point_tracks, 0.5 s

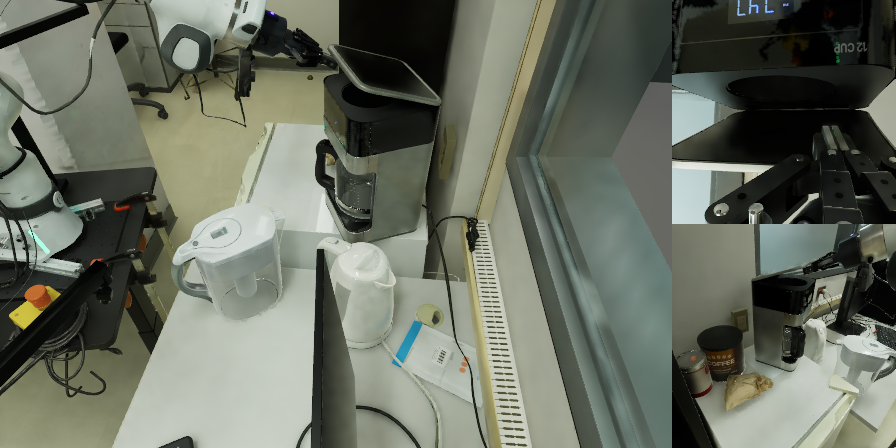R -8 -329 928, 87 24 43, -15 -70 70, 0. Camera 967, 0 -70 -71
0: (277.2, 36.9, 0.877)
1: (332.7, 63.9, 0.921)
2: (331.3, 59.3, 0.935)

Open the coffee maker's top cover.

0: (304.7, 10.9, 0.859)
1: (360.5, 38.6, 0.903)
2: (358.5, 34.4, 0.916)
